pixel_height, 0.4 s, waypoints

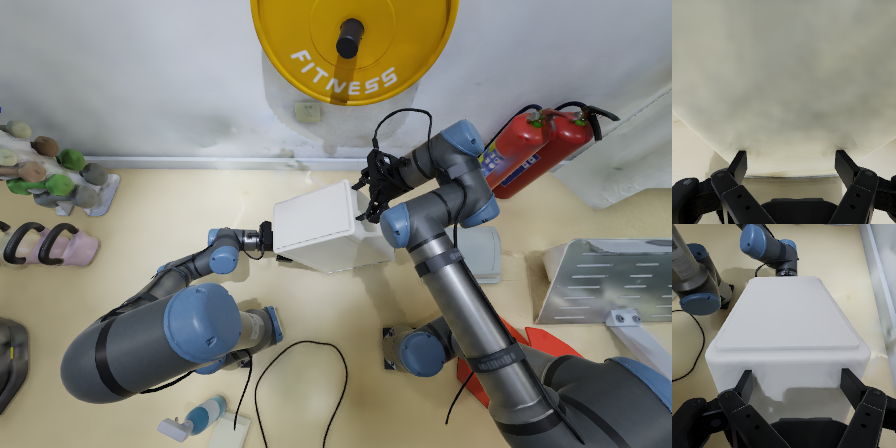R 62 614 307, -62 79 -6, -9 0 100, 87. L -104 900 290, 94 34 8, 9 0 -100, 88. Camera 1022, 1 93 37, 100 -1 0

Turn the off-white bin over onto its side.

R345204414500500500501 L297241135501500497500
